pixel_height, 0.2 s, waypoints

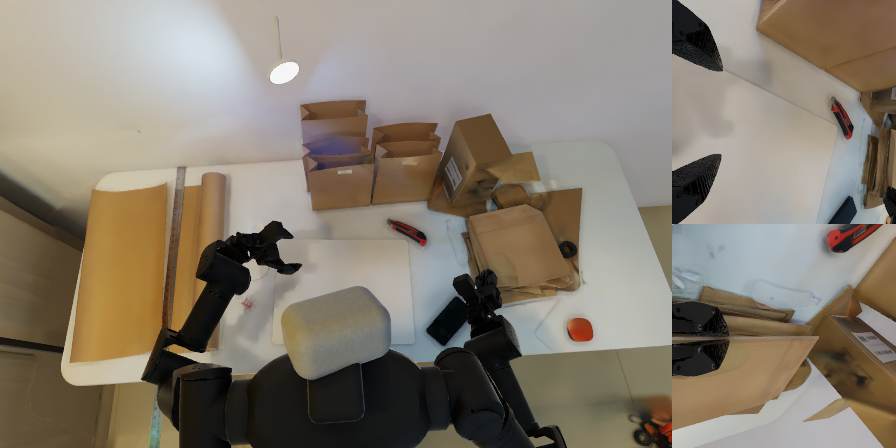R 459 1226 351, 34 56 76, 73 -66 16, 2. L -139 1203 417, 63 74 22, 32 0 -95, 92. Camera 1317, -2 92 39, 100 2 0

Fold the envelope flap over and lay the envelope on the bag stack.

R489272090497501517498 L299251114500500500500
